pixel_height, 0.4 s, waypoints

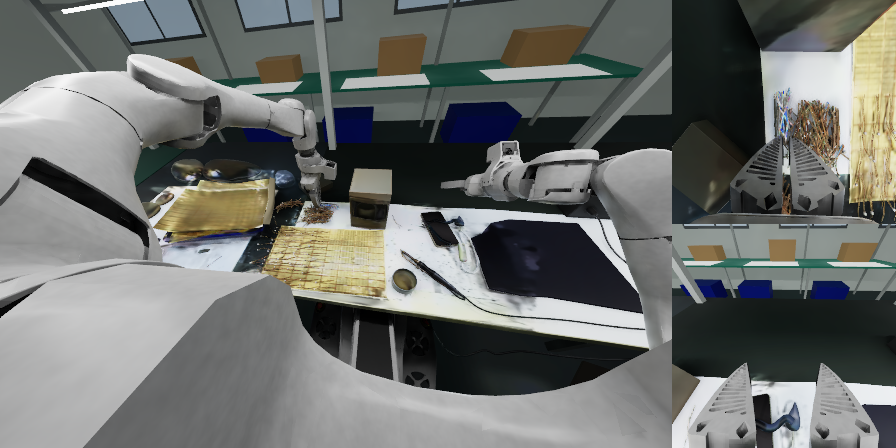R 401 436 524, 11 65 76, 99 0 -14, 119. L -126 551 600, -1 100 0, -20 0 -98, 10. Base. Head 11 49. Camera 569, -6 75 66, 100 9 0

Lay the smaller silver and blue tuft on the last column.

R463186132500500500501 L318200050499503499492 B500500500 E500499
